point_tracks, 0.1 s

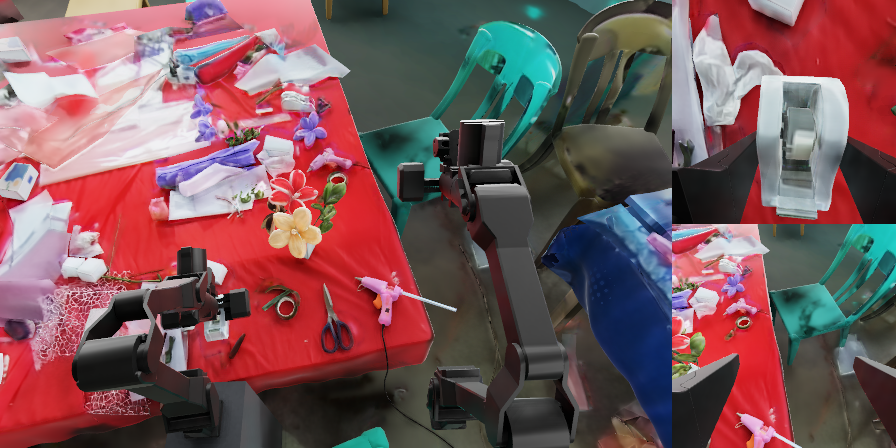R 193 -91 742, -3 -29 96, 100 -3 2, 86. L -283 209 948, -4 34 94, 99 -14 9, 48. Camera 975, -1 -56 -83
0: (464.1, 187.7, 0.628)
1: (413.3, 174.8, 0.741)
2: (471.0, 173.0, 0.744)
10: (200.2, 306.1, 0.835)
11: (229.1, 311.5, 0.951)
12: (199.5, 316.3, 0.945)

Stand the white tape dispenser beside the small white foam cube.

0: (464.0, 187.7, 0.628)
1: (413.2, 174.8, 0.741)
2: (470.9, 173.0, 0.744)
10: (200.8, 286.5, 0.853)
11: (219.6, 295.3, 0.967)
12: (209.4, 297.0, 0.965)
